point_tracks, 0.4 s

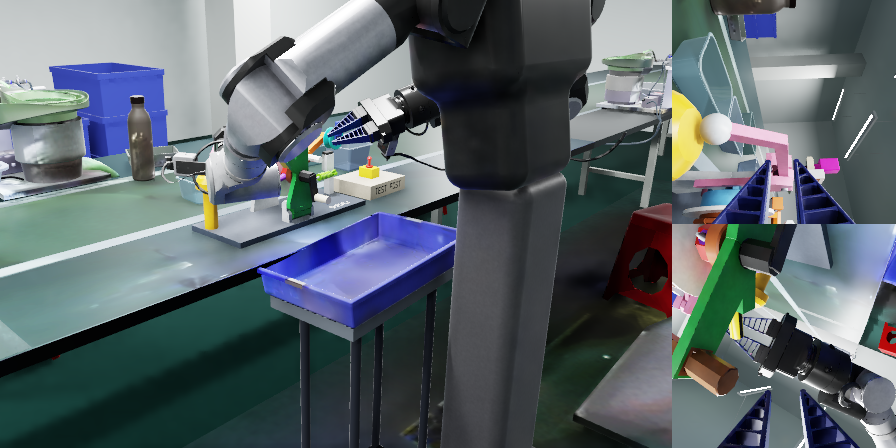R -4 -178 1304, -90 43 -9, 39 69 -61, 24. L -235 -161 1328, -31 -32 89, 2 -94 -33, 19. Camera 473, 1 -94 -33
0: (385.7, 114.5, 1.315)
1: (330.2, 132.1, 1.317)
2: (338.4, 144.8, 1.291)
10: (234.1, 161.1, 1.221)
11: (224.3, 138.6, 1.321)
12: (225.1, 156.9, 1.334)

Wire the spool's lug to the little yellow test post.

0: (385.7, 114.6, 1.315)
1: (330.2, 132.1, 1.317)
2: (338.4, 144.9, 1.291)
10: (237.0, 163.7, 1.181)
11: (229.5, 137.9, 1.280)
12: (225.7, 156.4, 1.292)
